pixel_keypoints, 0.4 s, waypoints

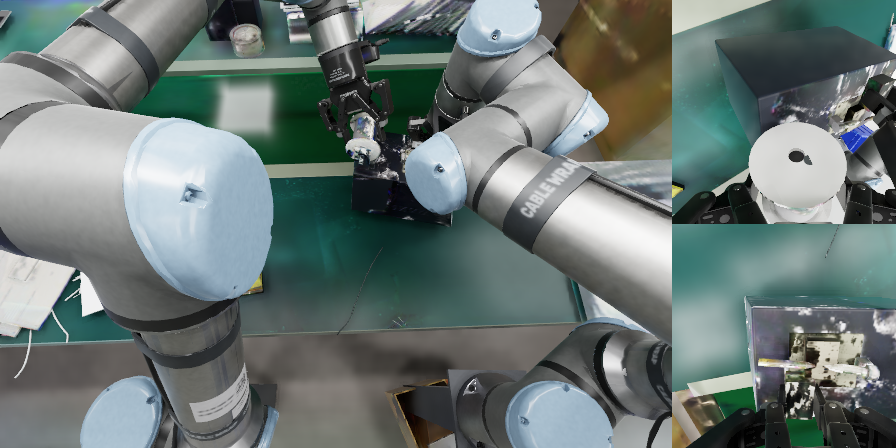R 199 -152 651, 6 22 97, -98 -16 10, 27. L 59 -161 633, 33 85 41, 85 -8 -52, 68. Camera 747, -1 -44 -90

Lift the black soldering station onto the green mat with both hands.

R615365473606413477596408476 L528286503546384514524385486
